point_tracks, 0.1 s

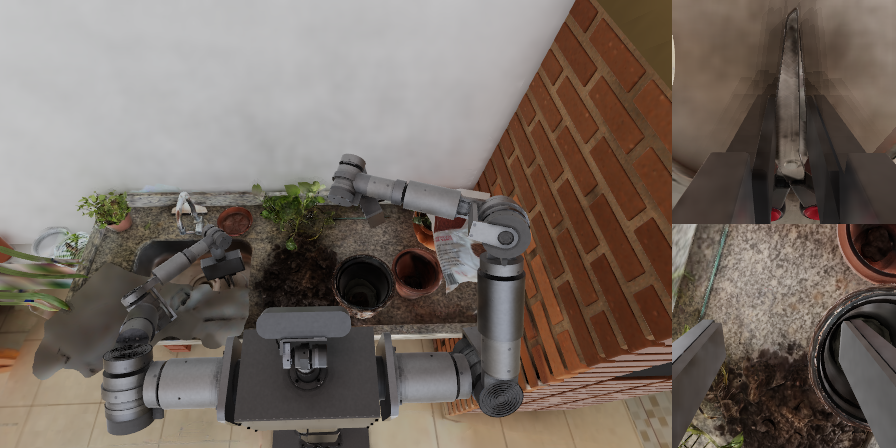R 102 -35 1066, 22 32 92, 37 84 -38, 43. L -438 245 1507, 6 72 69, 94 -26 20, 10. Camera 1433, 2 -54 -84
0: (364.6, 195.9, 0.955)
1: (366.4, 203.2, 1.078)
2: (375.1, 220.9, 1.054)
10: (223.1, 264.3, 1.424)
11: (234.6, 281.8, 1.510)
12: (227.2, 283.9, 1.504)

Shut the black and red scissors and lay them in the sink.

0: (363.7, 196.6, 0.957)
1: (365.4, 203.9, 1.080)
2: (374.0, 221.4, 1.056)
10: (223.3, 264.8, 1.427)
11: (237.4, 281.5, 1.515)
12: (224.9, 285.2, 1.505)
